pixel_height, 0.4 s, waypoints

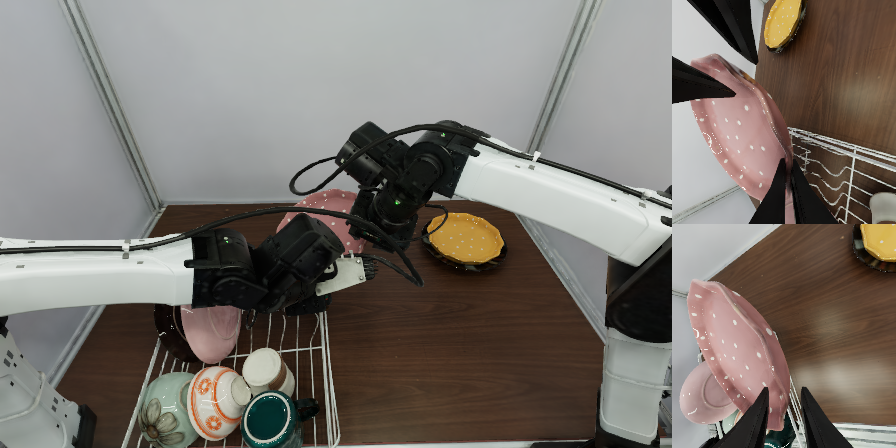R 50 402 453, -23 86 45, 90 36 -24, 31. L -31 443 405, 30 64 71, 17 70 -70, 5. Camera 657, -1 63 77, 100 1 0

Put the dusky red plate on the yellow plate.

R366238255500499501501 L321274215500500500495
